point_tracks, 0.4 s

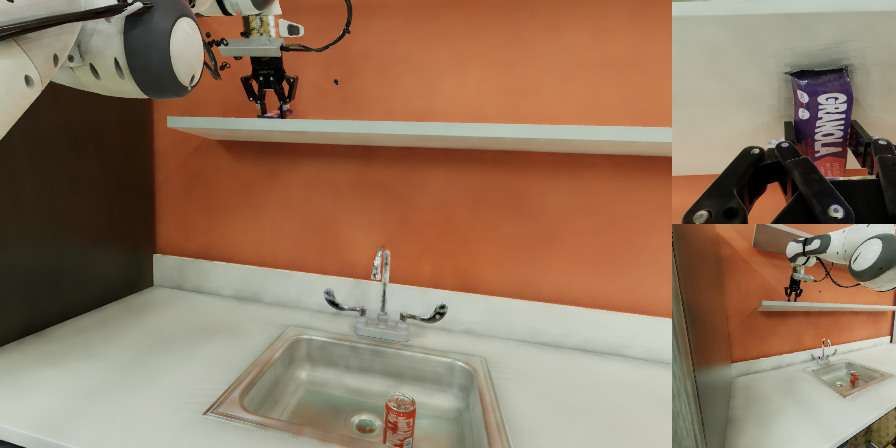R -155 -271 905, 4 86 52, -97 -9 23, 43. Camera 519, 5 -99 -15
0: (267.3, 63.2, 0.843)
1: (285.8, 115.7, 0.898)
2: (262.1, 115.0, 0.912)

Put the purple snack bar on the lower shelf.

0: (263.6, 67.0, 0.848)
1: (287.8, 119.0, 0.899)
2: (254.1, 118.3, 0.920)
